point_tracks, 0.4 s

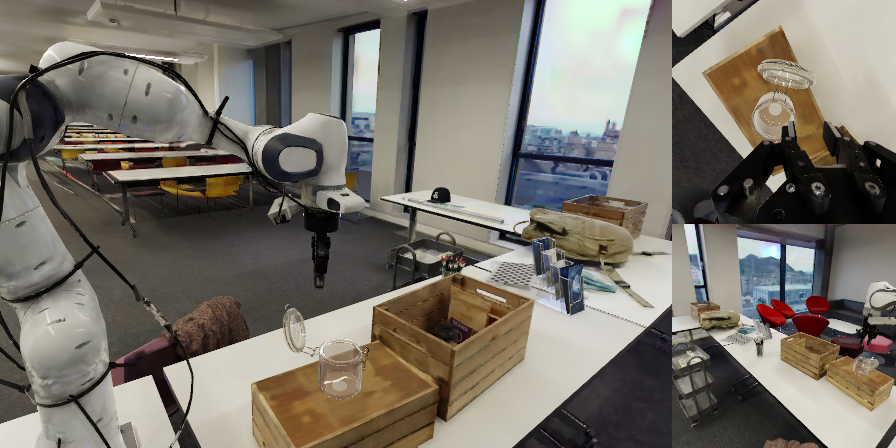R -36 121 826, -5 96 27, -7 -27 96, 37. Camera 705, 3 -96 -26
0: (321.5, 226.9, 0.793)
1: (319.5, 285.8, 0.799)
2: (318.8, 274.9, 0.853)

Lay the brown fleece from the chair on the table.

0: (300.1, 222.3, 0.838)
1: (299.1, 278.3, 0.842)
2: (300.3, 268.6, 0.897)
